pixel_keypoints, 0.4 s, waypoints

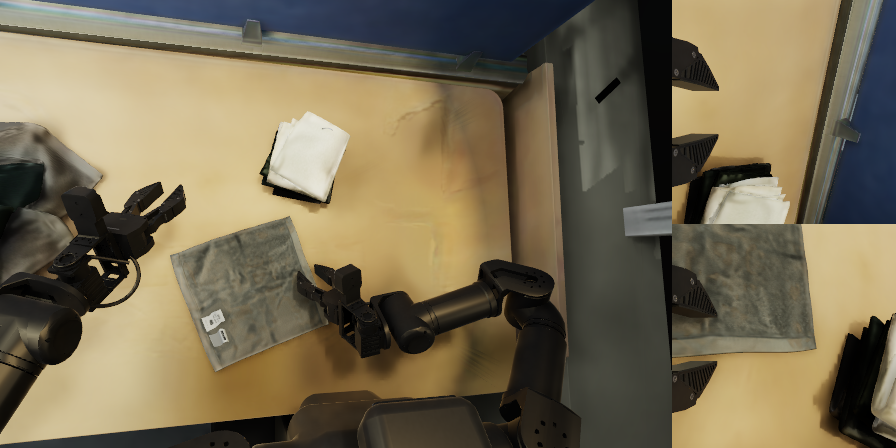R -67 125 996, -55 -36 75, 83 -30 47, 43. L -335 -65 794, 20 -58 79, 98 13 -15, 42. Camera 1018, 25 -9 -96

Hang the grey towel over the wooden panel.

R499609509470575519477572498 L299504500350454499320449501
